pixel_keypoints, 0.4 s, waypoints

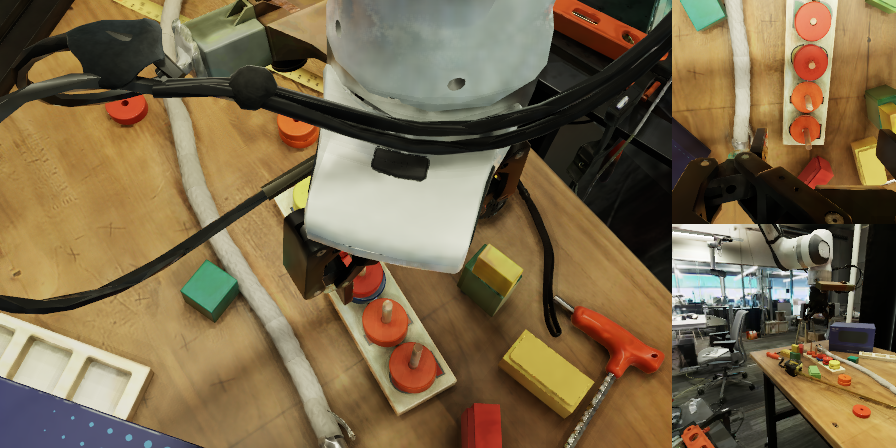R 39 24 472, -1 47 88, 87 -43 24, 76. Camera 560, 2 -47 -88

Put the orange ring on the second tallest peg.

R606589627538722608625650593
